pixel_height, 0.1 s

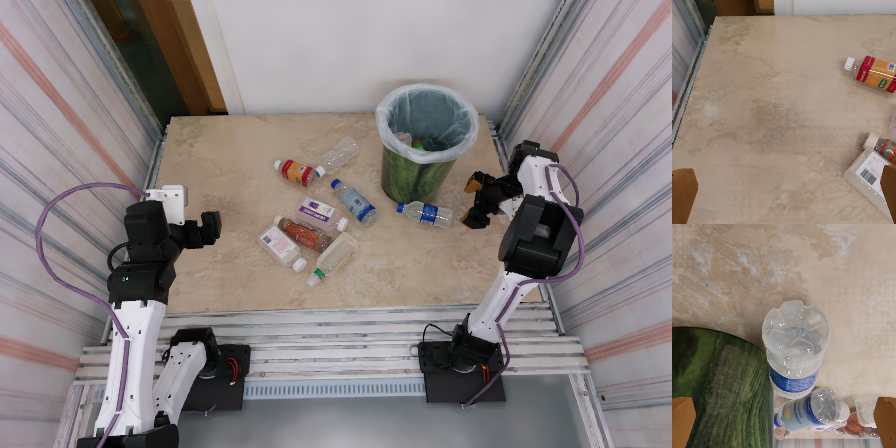R 352 861 541, -45 88 17, -29 3 -96, 91. L -321 706 413, -4 57 82, 100 0 5, 92. Camera 969, 0 87 49, 100 0 0

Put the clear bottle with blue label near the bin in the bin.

R464208104496500503501 L188217263500500500501
